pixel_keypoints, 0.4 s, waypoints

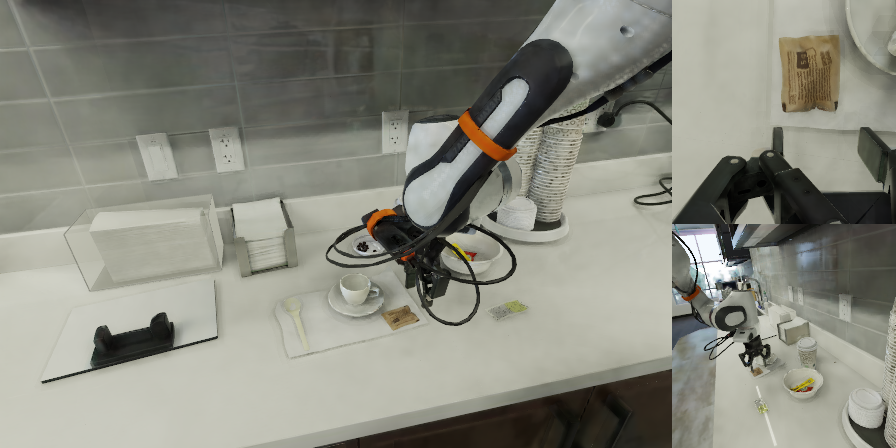R 164 138 728, 3 87 49, -35 -45 82, 59. Camera 527, -5 -88 -48

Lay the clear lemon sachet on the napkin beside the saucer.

R688506444690606448661573446
